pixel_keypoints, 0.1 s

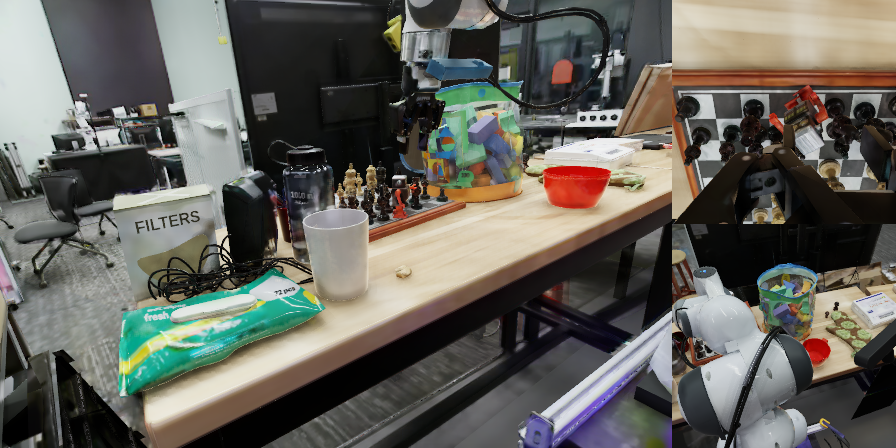R 164 -162 742, -2 89 45, -82 25 -52, 52. Camera 277, -9 -95 -31

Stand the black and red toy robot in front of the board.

R581298505585383508559391504
